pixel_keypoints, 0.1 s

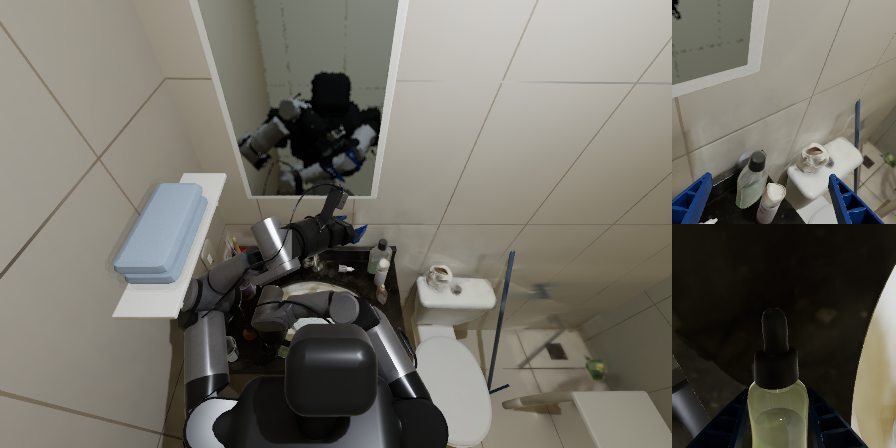R -201 449 1052, -3 73 68, 34 -64 69, 34. L 50 -2 826, 63 -23 74, 76 37 -53, 69. Camera 1114, 1 -65 -76

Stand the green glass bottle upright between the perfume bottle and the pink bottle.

R441661487443689500446681477 L490515500531509497504489503
